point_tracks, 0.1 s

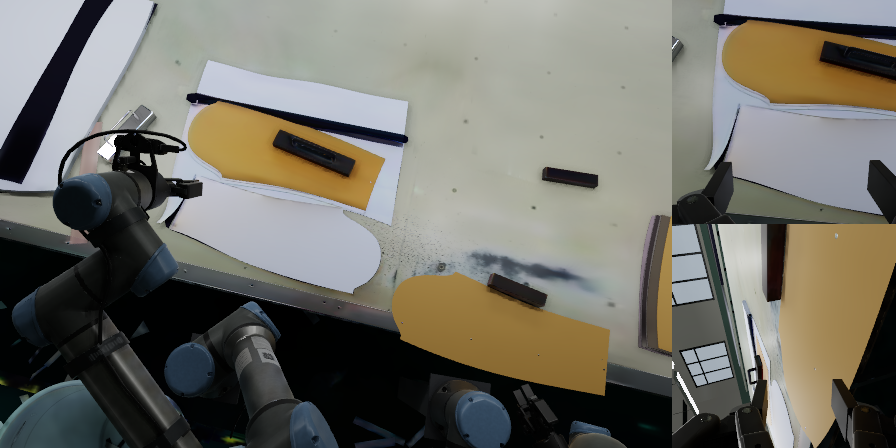R 469 423 1113, -29 -80 53, -6 57 82, 46. L -331 -87 913, 7 -19 98, 99 12 -5, 88. Camera 1261, 0 -29 -96
0: (547.9, 441.9, 1.049)
1: (527.2, 388.1, 1.086)
2: (516.6, 394.8, 1.140)
10: (147.3, 188.5, 0.795)
11: (201.2, 185.0, 0.910)
12: (150.6, 178.8, 0.915)

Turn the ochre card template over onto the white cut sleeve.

0: (534.6, 442.6, 1.093)
1: (521.5, 391.3, 1.109)
2: (511.8, 392.6, 1.169)
